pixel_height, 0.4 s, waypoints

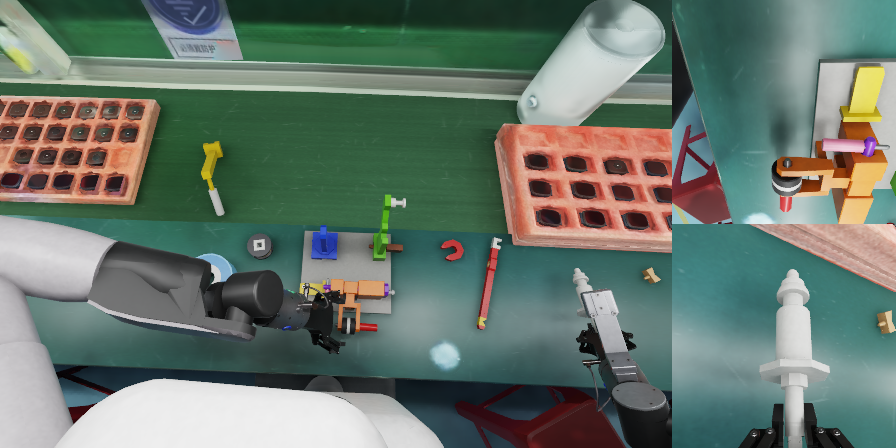R 535 754 36, 41 77 49, 87 -50 6, 14. L 5 691 45, 50 87 -5, 4 3 100, 69. Camera 841, 0 94 33, 100 0 0

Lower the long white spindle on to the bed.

R603325099504527478486 L339322151500500500501
